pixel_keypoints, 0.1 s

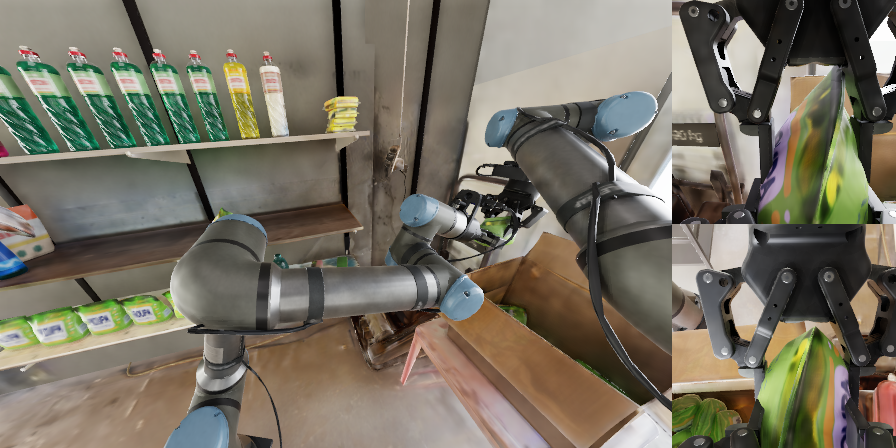R 459 20 543, -33 90 30, -29 -40 87, 52. L 450 39 552, 89 22 40, 29 39 -87, 60. Camera 761, -7 -90 -43

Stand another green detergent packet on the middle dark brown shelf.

R683452500665515526651506476 L627507500660525533645515470
